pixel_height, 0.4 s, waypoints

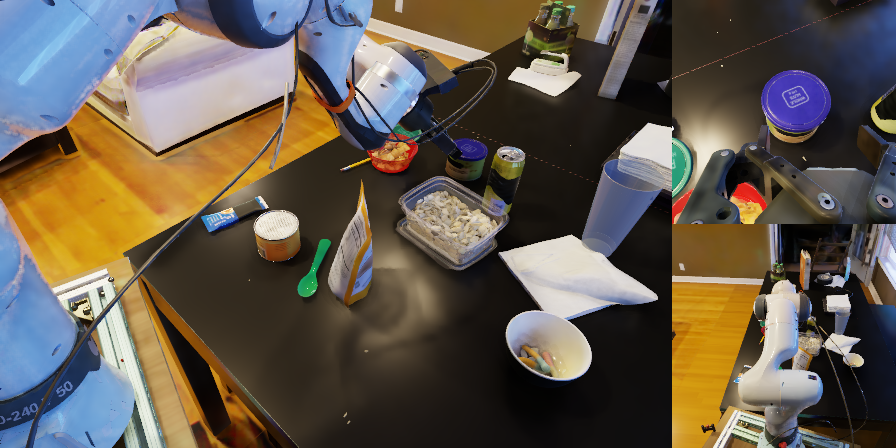R 242 534 857, 69 71 17, 25 -1 -97, 88. Camera 623, -1 67 75, 100 1 0

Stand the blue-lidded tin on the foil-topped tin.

R449146079500499501500
